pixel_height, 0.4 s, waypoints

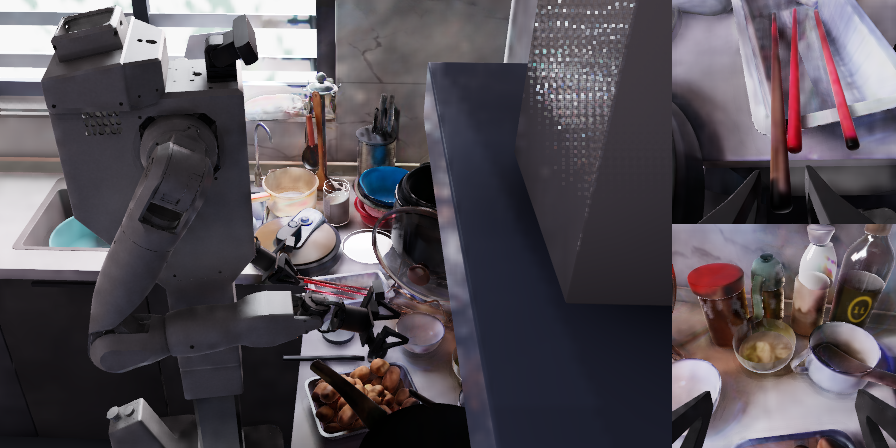R 145 1141 1247, 94 33 11, 13 -3 -99, 89. L -114 1301 1625, 79 61 -2, -3 1 -100, 27. Camera 1356, 0 56 83, 100 0 0

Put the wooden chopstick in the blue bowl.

R399329213 L296278060499500499501
